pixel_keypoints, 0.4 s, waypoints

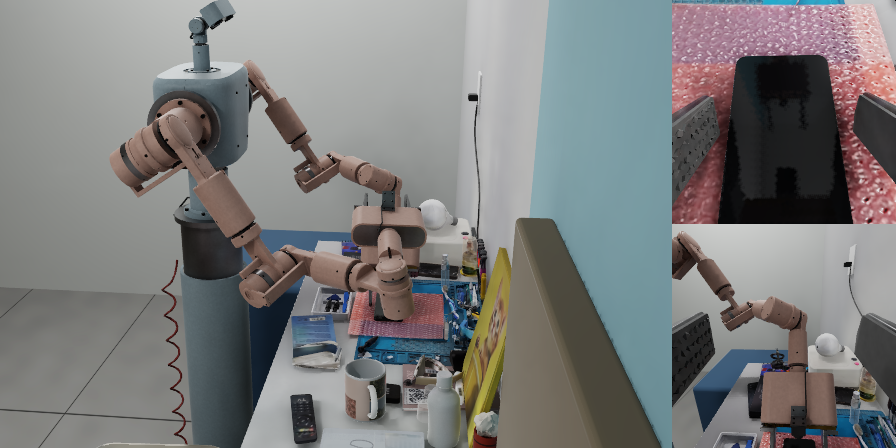R 111 -52 1714, 3 -42 91, 100 4 -1, 81. L 131 191 1911, -7 90 -43, -100 -3 9, 81. Camera 866, 0 -94 -34

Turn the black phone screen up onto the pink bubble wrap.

R551499500526464500574467500 L555535499531600500574602500
